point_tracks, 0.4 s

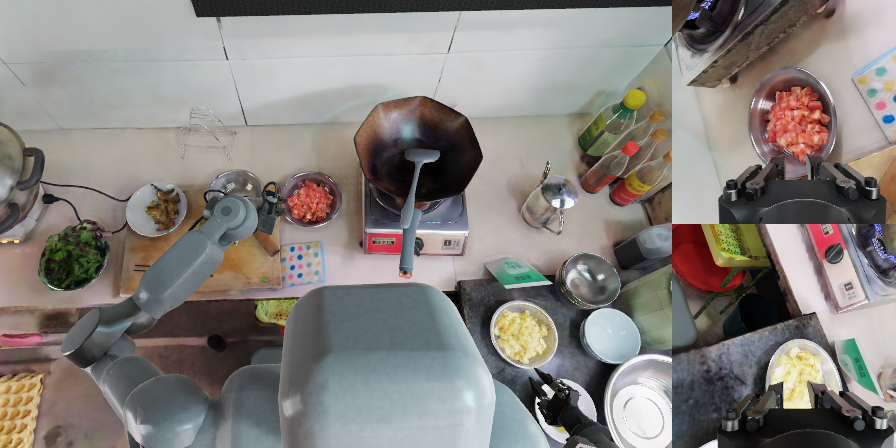R 453 345 1055, -16 -35 92, 33 -90 -28, 27. L -138 -51 1234, 29 -14 95, -29 93 23, 24. Camera 1255, 1 -40 -92
0: (567.7, 413.9, 0.944)
1: (530.2, 383.8, 1.061)
2: (539.5, 367.2, 1.048)
10: (264.4, 210.0, 1.120)
11: (282.0, 212.7, 1.239)
12: (286.4, 197.3, 1.229)

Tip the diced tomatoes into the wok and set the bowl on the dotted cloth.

0: (567.8, 413.7, 0.944)
1: (530.1, 384.0, 1.061)
2: (539.5, 367.0, 1.048)
10: (258.9, 226.1, 1.162)
11: (275.2, 226.8, 1.282)
12: (279.5, 211.9, 1.272)
